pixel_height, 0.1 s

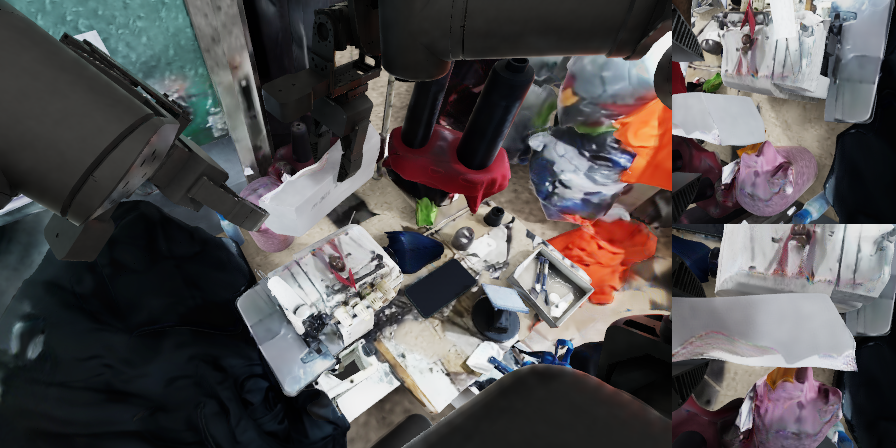R -5 424 400, -9 99 -9, -69 0 72, 47. L -128 367 282, 32 89 31, -70 0 72, 88. Camera 699, 0 83 55, 100 0 0

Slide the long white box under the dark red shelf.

R338166276500501499456 L237204339500500501501
